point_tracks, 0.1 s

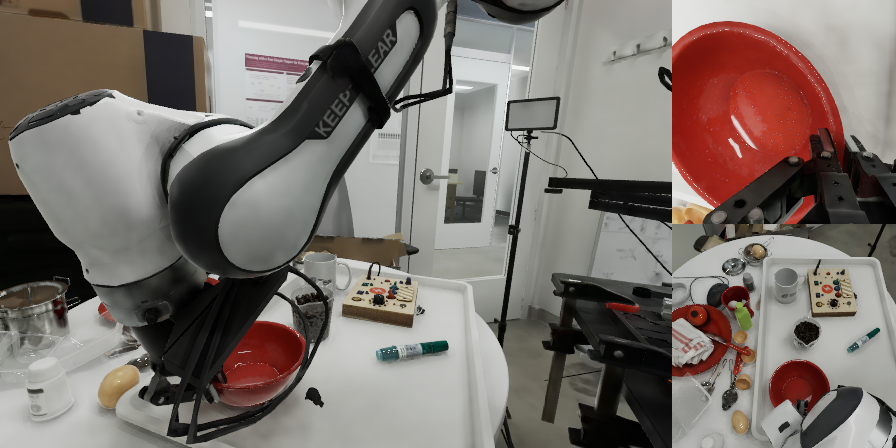R -153 205 406, 11 84 53, -39 53 -75, 4. Camera 336, 2 -98 -19
0: (178.9, 323.1, 0.343)
1: (220.5, 379.3, 0.416)
2: (207.4, 397.1, 0.397)

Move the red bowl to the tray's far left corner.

0: (175.8, 325.5, 0.345)
1: (218.3, 382.8, 0.416)
2: (207.7, 397.6, 0.401)
